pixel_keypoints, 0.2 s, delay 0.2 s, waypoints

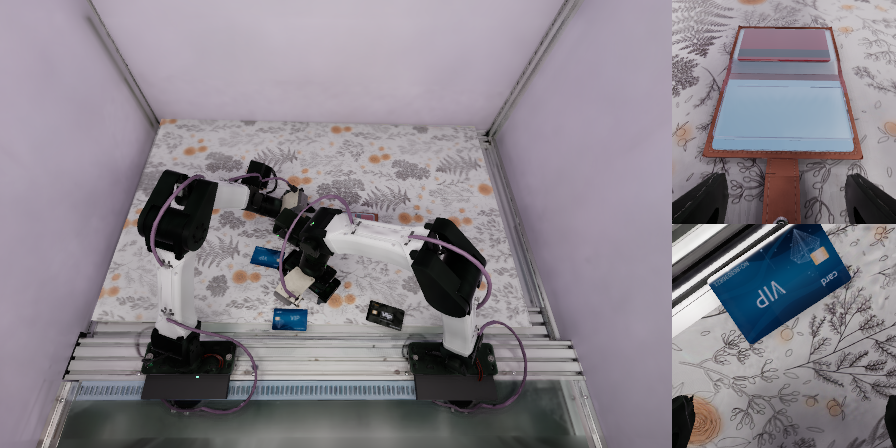R -76 156 807, -25 66 71, -82 -53 21, 92. L -73 -14 939, 87 28 40, -5 86 -50, 58. Camera 850, 4 -49 -87

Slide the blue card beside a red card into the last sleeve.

R463569503485627503438609486 L434474500473509502475477498
